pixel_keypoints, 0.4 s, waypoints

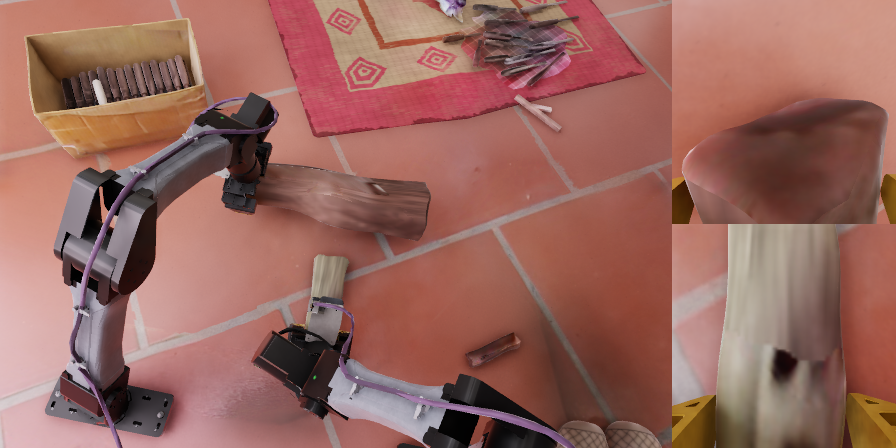R -29 207 833, 2 -21 98, 99 16 1, 61. L -174 -86 907, -3 21 98, 21 -96 21, 89. Camera 865, 11 -44 -89

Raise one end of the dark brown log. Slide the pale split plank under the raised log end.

R487664534475619529504626529 L407412504421421499414469505
